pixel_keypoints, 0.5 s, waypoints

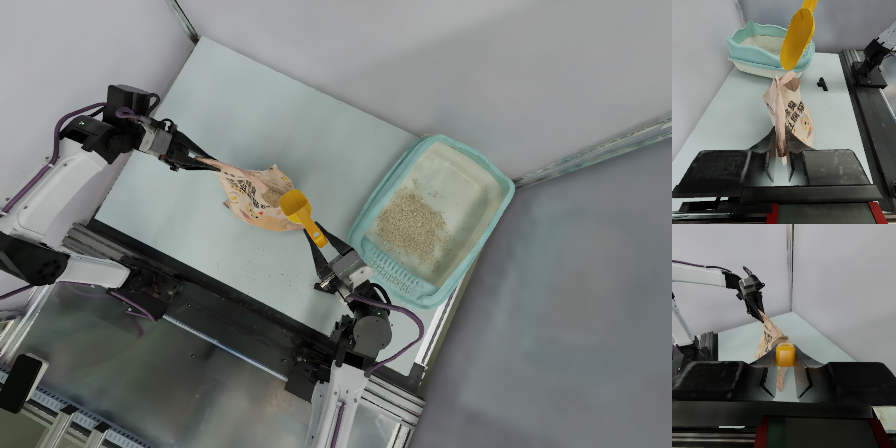R -42 14 536, -58 -81 -5, 81 -58 8, 21. L -286 -140 672, 94 30 17, -29 95 -8, 11. Camera 907, 1 -11 -99

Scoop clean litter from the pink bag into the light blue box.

R514586502474514504483505501 L328387502379420500382407499
